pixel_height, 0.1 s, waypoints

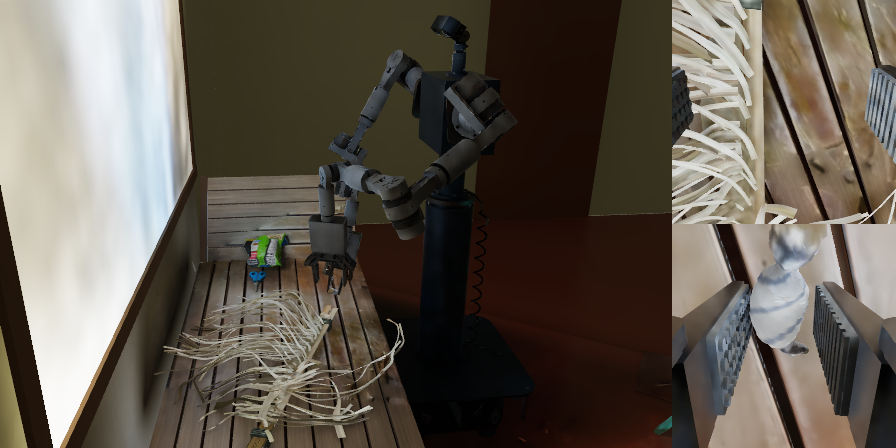R -5 855 1732, -20 97 -13, -97 -17 19, 26. L -14 710 1486, 4 99 17, 97 0 -24, 71. Camera 909, 0 34 94, 100 0 0

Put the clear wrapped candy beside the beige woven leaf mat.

R335294036499499501493 L331281199500499500499
